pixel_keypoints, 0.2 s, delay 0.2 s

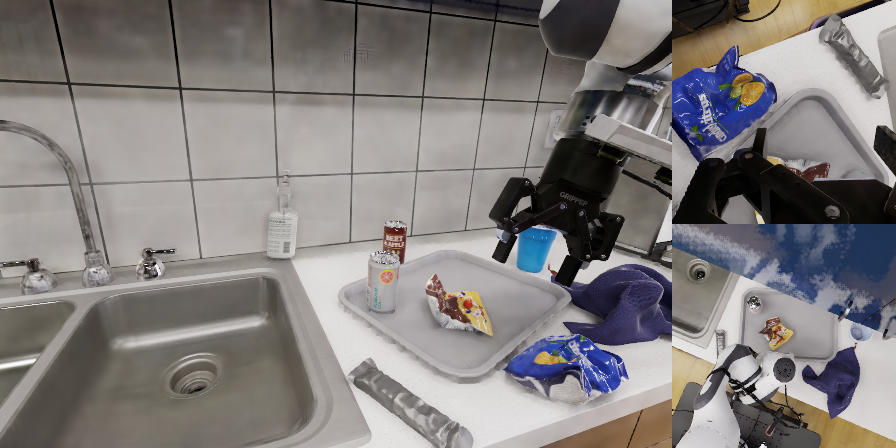R 246 63 416, -34 92 17, -94 -33 -8, 86. Camera 473, 2 -95 -31

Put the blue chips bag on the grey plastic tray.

R835520466808663500730609543
